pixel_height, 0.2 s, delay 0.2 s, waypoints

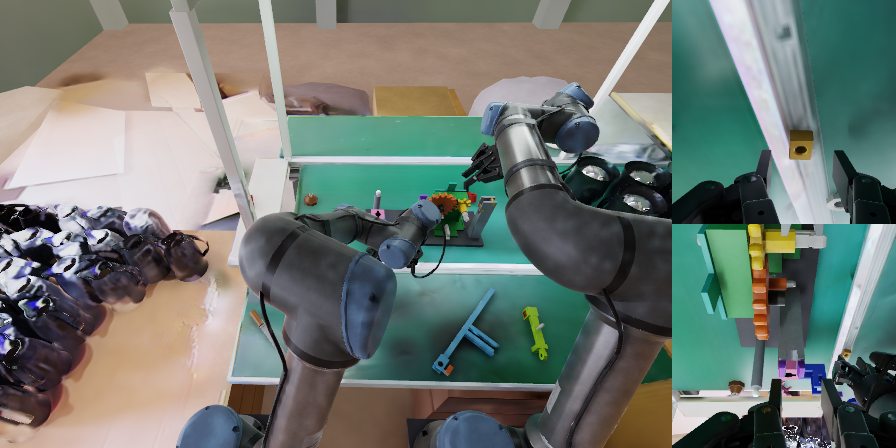R 374 649 723, -58 81 1, -2 0 -100, 29. L 76 881 587, -46 88 11, -23 0 -97, 44. Camera 914, -1 76 65, 100 1 0

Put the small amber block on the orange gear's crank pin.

R468178265500500500500 L361265021500500500499
